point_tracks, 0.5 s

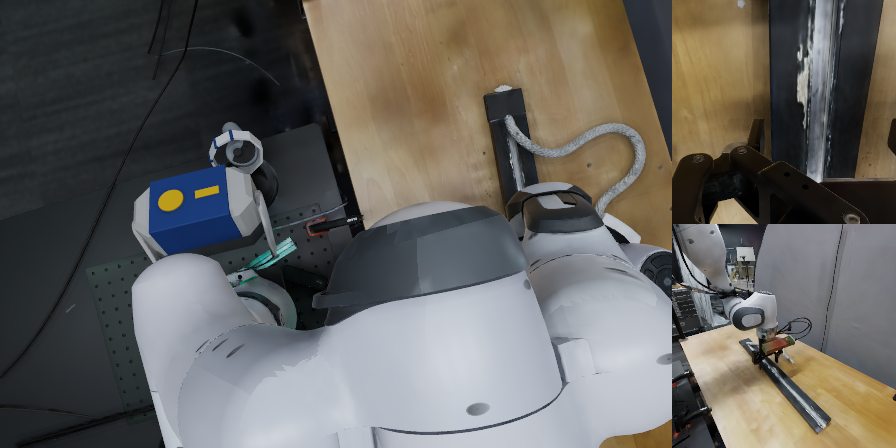R 367 77 866, 0 4 100, -99 16 -1, 88. Camera 900, -2 -4 -100
0: (566.8, 269.1, 0.746)
1: (563.3, 260.9, 0.866)
2: (505.9, 270.4, 0.865)

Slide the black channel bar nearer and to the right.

0: (564.7, 268.9, 0.759)
1: (562.7, 260.6, 0.879)
2: (505.8, 270.2, 0.880)
